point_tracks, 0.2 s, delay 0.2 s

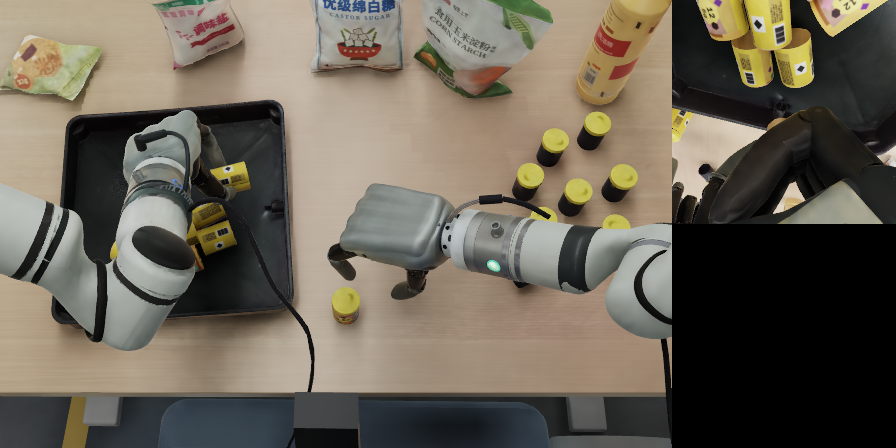R 42 63 829, -19 70 68, -93 -36 11, 43, tips -21 91 126, -35 126 145, -32 75 86, -48 77 74, -62 75 62. L -126 -51 870, 56 27 79, -30 -81 50, 26, tips 2 95 119, 20 121 143, 21 76 82, 37 80 72, 54 79 61. Camera 867, -3 -39 -92
0: (402.1, 202.4, 0.747)
1: (401.4, 292.8, 0.826)
2: (347.4, 271.4, 0.832)
3: (-0.021, 0.091, 0.126)
4: (-0.035, 0.126, 0.145)
5: (-0.032, 0.075, 0.086)
6: (-0.048, 0.077, 0.074)
7: (-0.062, 0.075, 0.062)
10: (146.4, 141.9, 0.776)
11: (220.7, 163.8, 0.882)
12: (230.0, 195.5, 0.859)
13: (0.002, 0.095, 0.119)
14: (0.020, 0.121, 0.143)
15: (0.021, 0.076, 0.082)
16: (0.037, 0.080, 0.072)
17: (0.054, 0.079, 0.061)

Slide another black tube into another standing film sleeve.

0: (430.9, 191.0, 0.751)
1: (430.2, 282.7, 0.830)
2: (370.6, 258.1, 0.838)
3: (-0.021, 0.091, 0.125)
4: (-0.035, 0.125, 0.144)
10: (177.7, 137.9, 0.778)
11: (249.3, 173.3, 0.879)
12: (249.0, 206.5, 0.856)
